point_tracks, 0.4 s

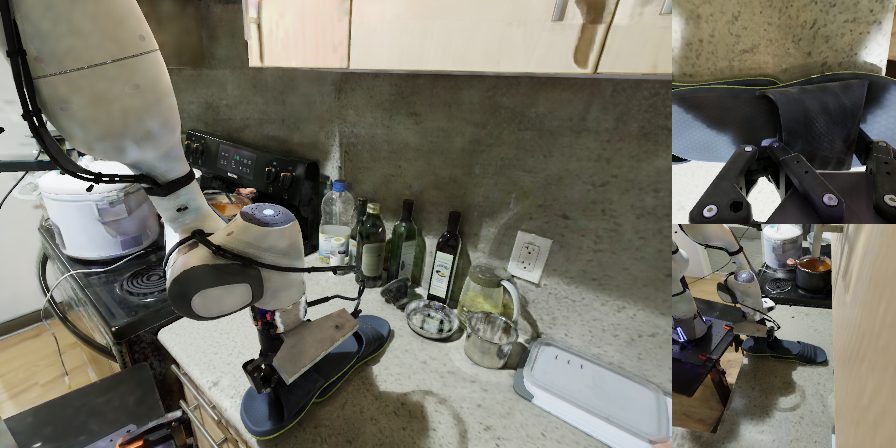R -88 283 602, 2 87 50, -72 36 -60, 63. Camera 574, 3 -91 -41
0: (281.1, 333.8, 0.542)
1: (305.2, 366.5, 0.626)
2: (268.4, 395.7, 0.577)

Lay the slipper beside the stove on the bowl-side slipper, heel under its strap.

0: (283.1, 333.3, 0.544)
1: (298.0, 372.8, 0.616)
2: (278.4, 388.0, 0.590)
